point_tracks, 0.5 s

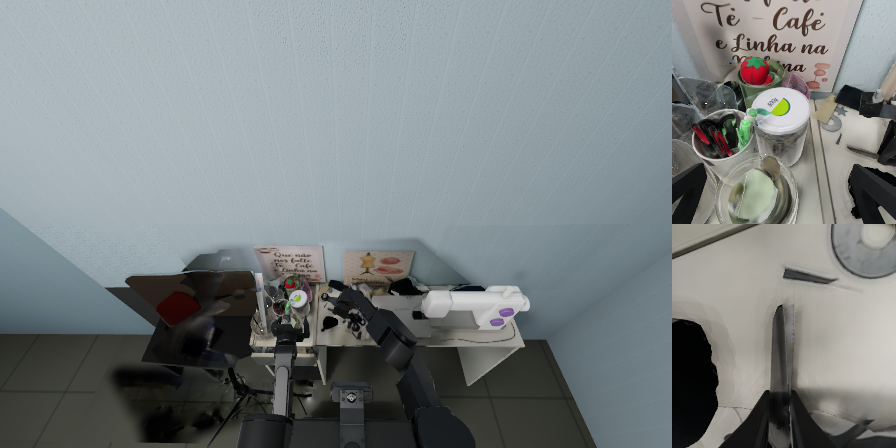R 18 419 1341, -17 60 78, 37 -70 61, 14. L -176 391 1167, 3 -44 90, 100 -3 -4, 99. Camera 1292, -3 -67 -74
0: (344.5, 302.7, 1.247)
1: (338.4, 315.6, 1.331)
2: (341.0, 309.2, 1.351)
10: (288.1, 342.4, 1.059)
11: (307.6, 318.6, 1.165)
12: (279.0, 319.0, 1.170)

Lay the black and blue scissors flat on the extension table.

0: (345.3, 294.3, 1.214)
1: (339.4, 306.8, 1.301)
2: (340.9, 303.0, 1.313)
